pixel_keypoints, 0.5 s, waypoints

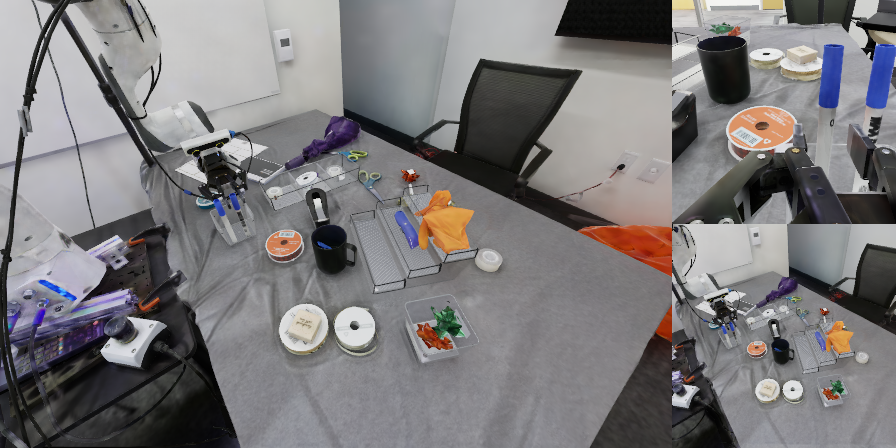R -272 -62 713, 56 70 -44, -83 43 -36, 36. Camera 536, -6 -74 -67

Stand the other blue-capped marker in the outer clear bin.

R371384450402417451371433437
